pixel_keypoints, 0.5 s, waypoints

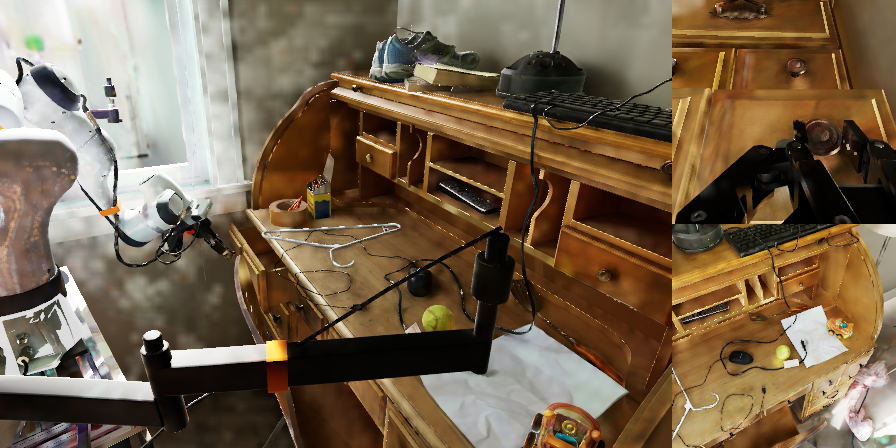R -350 92 1454, 50 65 57, -45 -36 82, 34. Camera 751, 0 -91 -41

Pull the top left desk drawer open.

R337518473364557483363552465
